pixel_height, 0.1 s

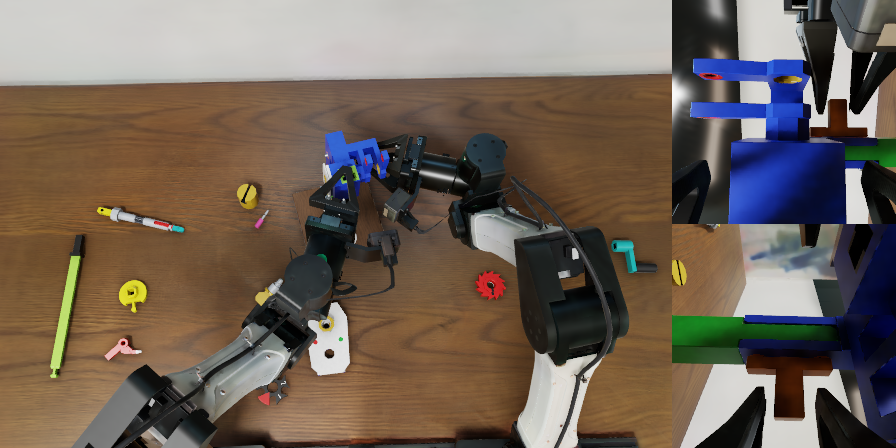R 48 732 414, -97 0 24, 0 -100 -1, 29. L 14 684 335, 27 -1 96, -1 100 1, 84. Camera 932, 0 93 38, 100 0 0

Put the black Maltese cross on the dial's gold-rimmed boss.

R378161200499500500501 L339205244500500500501
